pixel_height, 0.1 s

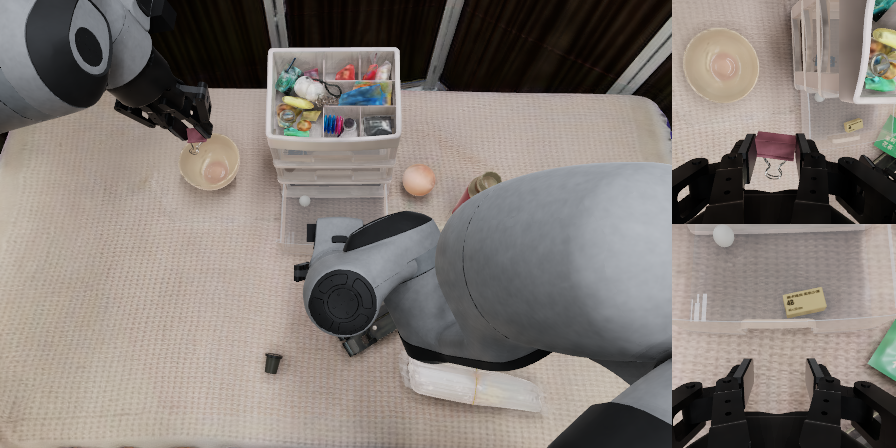R -10 776 226, -3 92 38, 100 4 -1, 40. L -216 575 378, 24 97 3, 97 -24 -6, 30. Camera 839, -1 93 37, 100 1 0

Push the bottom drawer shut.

R334267056499499495501 L184124280495495498484
